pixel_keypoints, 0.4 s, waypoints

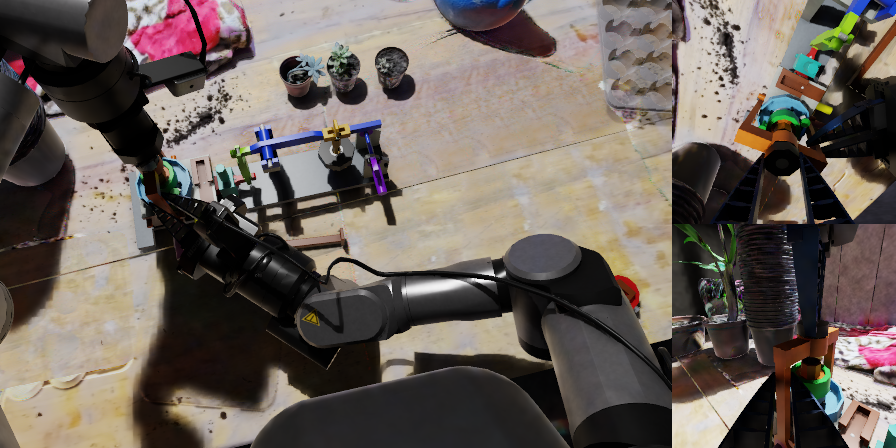R -238 -28 766, -85 -50 16, 53 -81 27, 14. L -253 -90 730, 0 31 95, 63 74 -24, 32. Camera 841, 0 -31 -95

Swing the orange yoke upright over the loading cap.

R399536500323478502332461498 L273330504309409507308388499
